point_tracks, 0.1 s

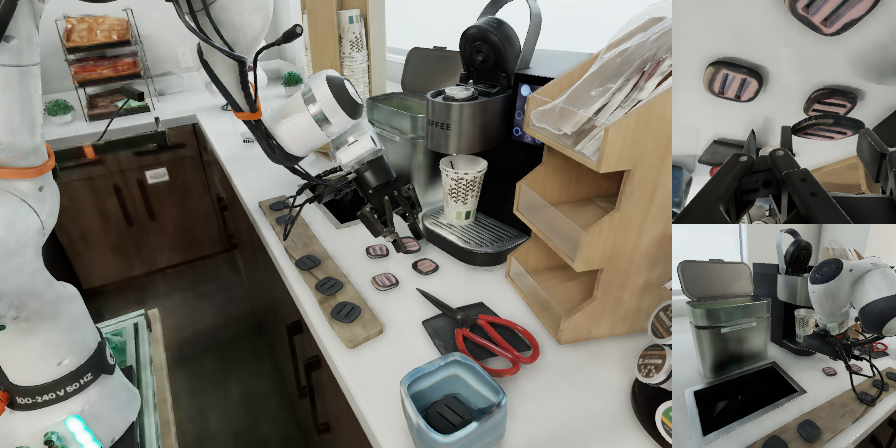R 136 32 781, 49 87 -4, 73 -38 57, 48. Camera 478, -9 -87 -49
0: (377.7, 185.0, 0.786)
1: (397.7, 248.7, 0.762)
2: (420.8, 233.9, 0.801)

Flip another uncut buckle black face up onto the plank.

0: (365.7, 164.7, 0.757)
1: (380.2, 228.5, 0.781)
2: (390.0, 222.4, 0.795)
